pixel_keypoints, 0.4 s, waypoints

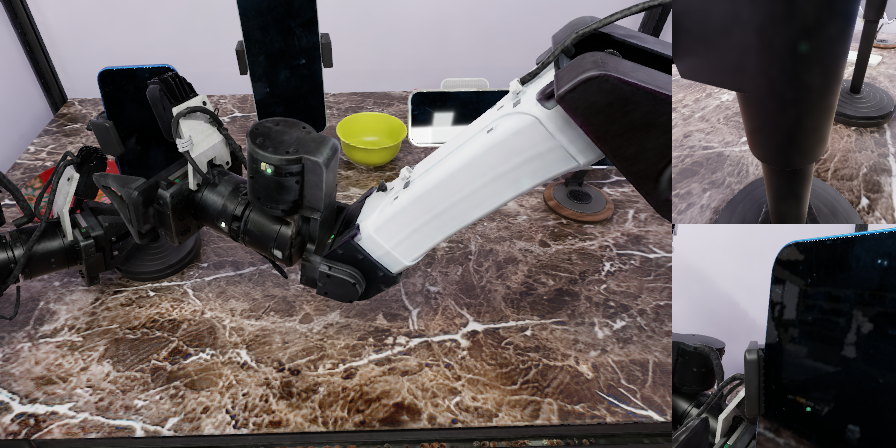R -199 -64 478, -87 -40 29, 48 -55 68, 85. L -239 0 592, 75 -25 61, 64 51 -58, 16. Camera 435, -1 -75 -66

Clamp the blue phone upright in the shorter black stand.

R405481517274454532348386520 L207545499319515502313502488
